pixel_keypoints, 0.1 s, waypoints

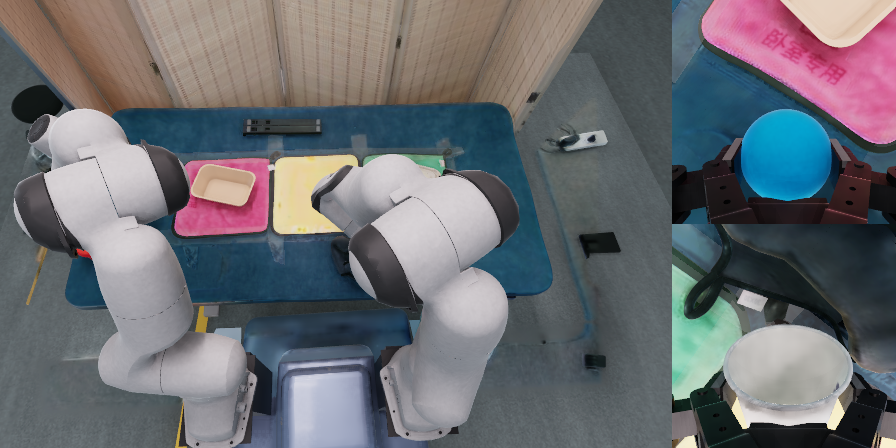R 69 -8 1155, -17 25 95, -77 57 -29, 67. L -551 -110 1145, 25 28 93, 56 74 -37, 54. Camera 1081, 1 -46 -89

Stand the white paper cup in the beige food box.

R532466479533474482514510474 L279418500316459498305428501
